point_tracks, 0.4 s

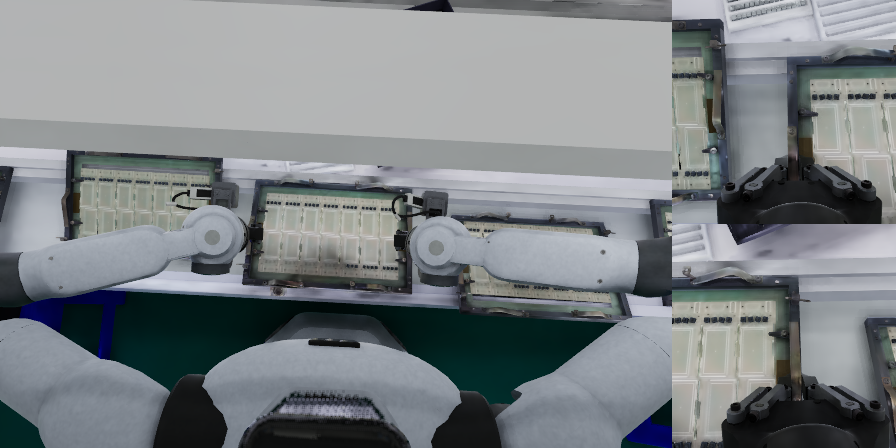R 163 33 955, 2 -1 100, 100 5 -2, 11. L -189 16 959, 2 -1 100, 100 5 -2, 12. Camera 1022, 0 -25 -97
0: (418.9, 241.7, 0.835)
1: (402.5, 238.5, 0.955)
2: (416.6, 239.3, 0.955)
10: (237.9, 232.9, 0.839)
11: (258.2, 231.6, 0.959)
12: (244.0, 230.9, 0.959)

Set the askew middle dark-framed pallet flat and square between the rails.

0: (419.1, 240.2, 0.834)
1: (405.3, 236.9, 0.954)
2: (414.3, 237.4, 0.954)
10: (238.0, 231.5, 0.838)
11: (255.6, 229.8, 0.958)
12: (246.6, 229.4, 0.958)
